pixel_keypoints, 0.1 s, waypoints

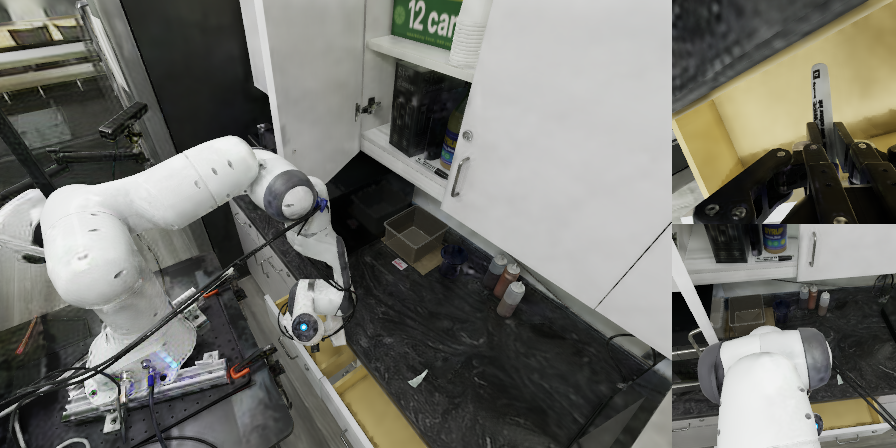R -75 382 1167, 2 35 94, 17 92 -34, 15. Camera 1036, -1 -74 -67

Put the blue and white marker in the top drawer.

R479668529483665524484673528
